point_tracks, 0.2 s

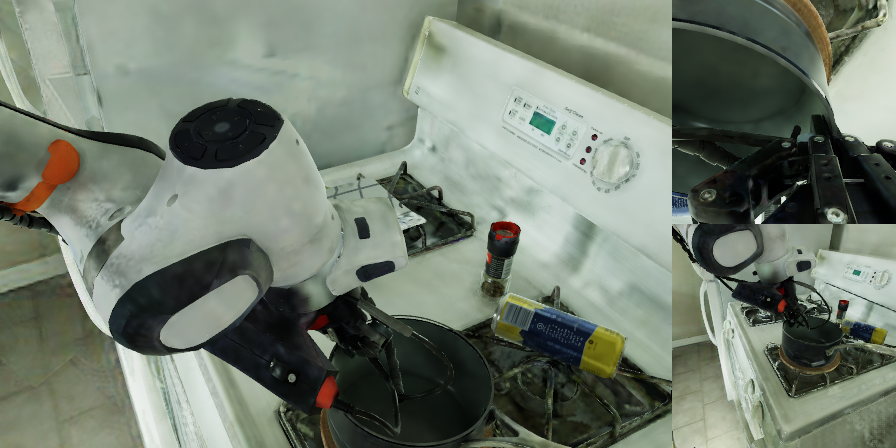R 15 130 646, 25 55 80, -79 -36 50, 4. Camera 594, 0 -81 -58
0: (320.0, 293.4, 0.550)
1: (359.4, 349.7, 0.640)
2: (341.5, 339.3, 0.652)

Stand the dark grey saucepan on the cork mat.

0: (319.6, 293.5, 0.550)
1: (359.3, 349.6, 0.640)
2: (341.8, 339.5, 0.652)
